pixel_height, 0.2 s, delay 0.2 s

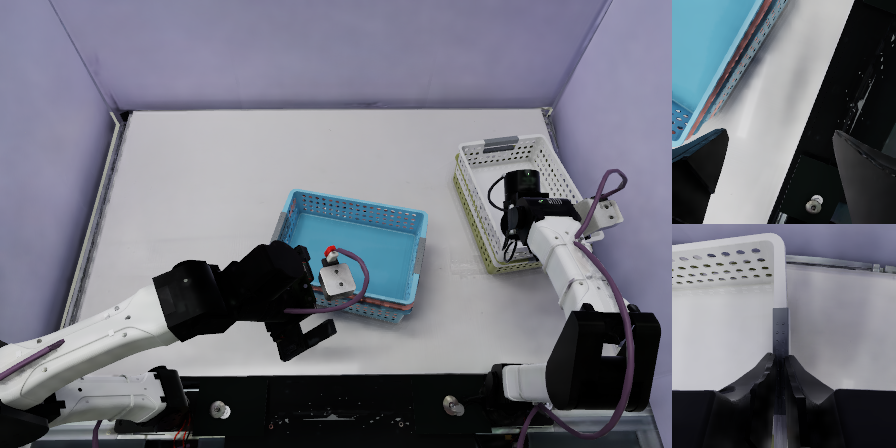R 429 812 437, 78 59 20, 17 11 -98, 8. L -44 750 269, 60 76 25, 35 3 -94, 85. Camera 963, 1 86 51, 100 -1 0

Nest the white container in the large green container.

R548248120505500500492 L318284244505537496500
